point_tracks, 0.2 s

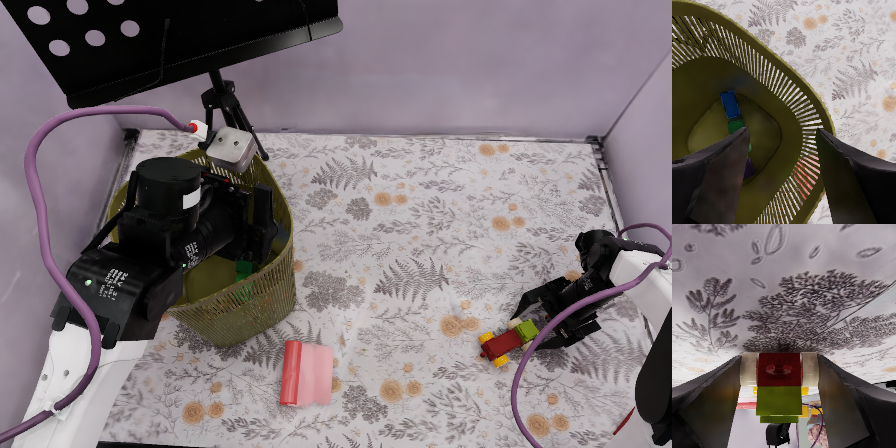R 369 204 864, -23 57 79, 43 78 -45, 61. L -113 -5 629, 38 -38 85, 92 28 -29, 54. Camera 873, -1 -48 -87
0: (569.2, 303.7, 0.770)
1: (516.5, 312.7, 0.882)
2: (542.7, 350.4, 0.846)
10: (199.8, 258.3, 0.527)
11: (278.0, 227.8, 0.618)
12: (231.6, 213.0, 0.639)

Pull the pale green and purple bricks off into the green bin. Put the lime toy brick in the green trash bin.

0: (569.2, 303.7, 0.770)
1: (522.9, 322.0, 0.873)
2: (535.9, 340.6, 0.855)
10: (229.2, 258.3, 0.508)
11: (313.5, 217.2, 0.581)
12: (266.3, 194.1, 0.602)
